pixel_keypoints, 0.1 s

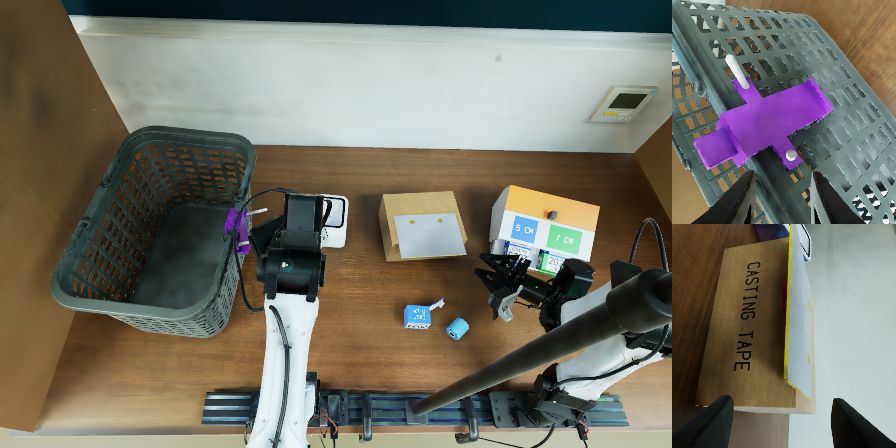R 347 98 943, -80 -41 44, -2 -72 -70, 51. L -137 33 739, -48 -13 87, 33 89 32, 29. Camera 940, 4 -54 -84

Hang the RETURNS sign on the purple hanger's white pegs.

R691589509638565503644543502 L451545500432546501420507499
